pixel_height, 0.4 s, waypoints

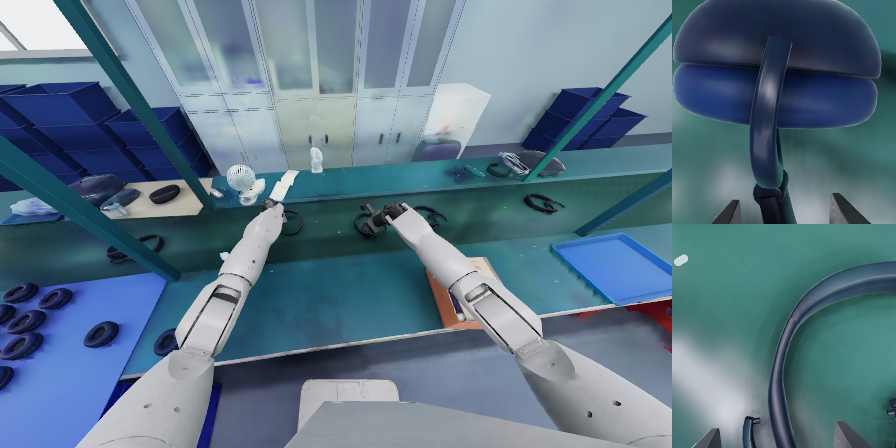R 142 703 590, -45 82 37, 65 1 76, 45. L -314 719 625, -28 85 44, 88 4 48, 35. Base. Camera 775, 0 76 65, 100 1 0

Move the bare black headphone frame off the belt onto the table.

R364227047502503499499 L269220113501501499501 B500500499
